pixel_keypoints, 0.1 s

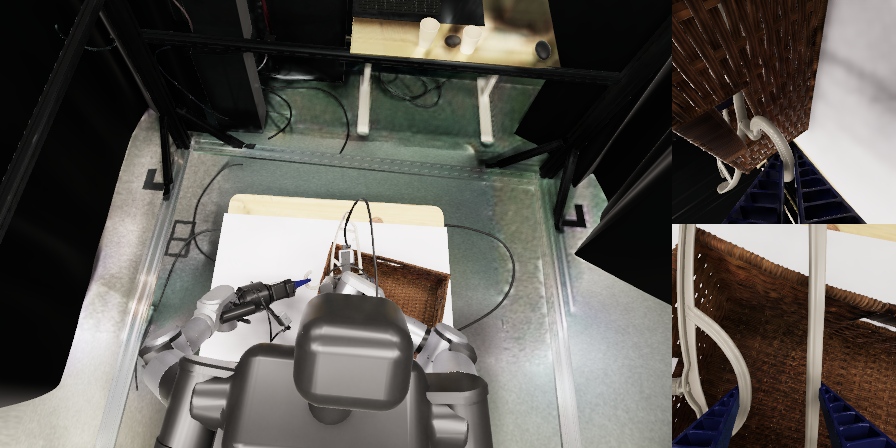R 53 173 1352, 8 -9 99, 99 -9 -9, 66. L -90 181 1370, 81 -14 56, -53 20 82, 11. Camera 1400, 2 -41 -91

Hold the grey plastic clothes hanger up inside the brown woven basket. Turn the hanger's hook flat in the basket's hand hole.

R515596501510584500524581502 L438598500471586497473584503
